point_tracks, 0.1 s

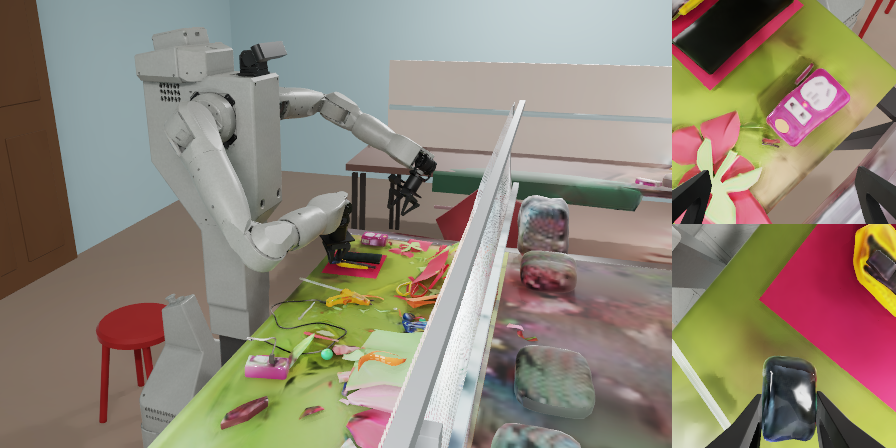R -4 120 2025, -9 85 51, 91 -14 39, 32. L 236 -57 2321, -54 84 0, -47 -31 83, 89. Camera 881, 0 -94 -34
0: (338.1, 229.3, 1.963)
1: (327.9, 260.4, 2.015)
2: (341.8, 257.9, 2.035)
10: (413.2, 183.5, 2.321)
11: (388.9, 205.4, 2.366)
12: (404.4, 213.3, 2.276)

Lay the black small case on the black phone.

0: (351.9, 217.9, 2.055)
1: (343.9, 247.7, 2.109)
2: (352.8, 246.2, 2.122)
10: (413.2, 183.6, 2.321)
11: (388.8, 205.4, 2.366)
12: (404.4, 213.4, 2.276)
